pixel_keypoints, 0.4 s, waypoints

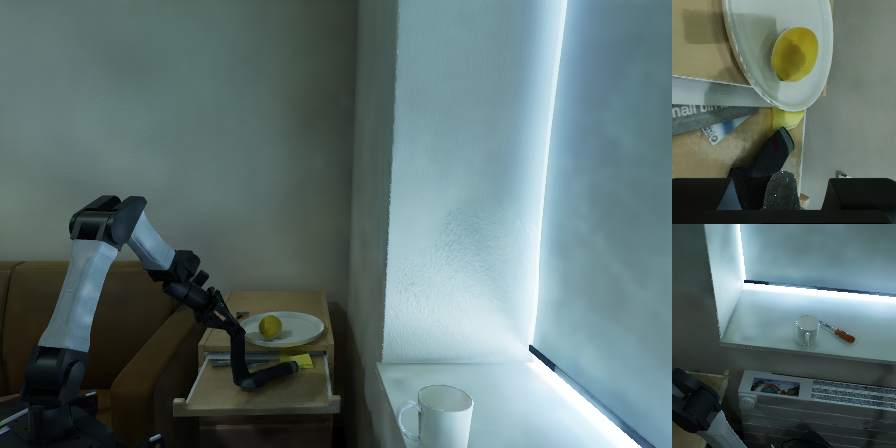R -271 267 1197, 70 57 42, 63 -78 1, 18. Camera 568, 1 -99 -14

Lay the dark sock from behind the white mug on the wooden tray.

R351654504386694500391686499
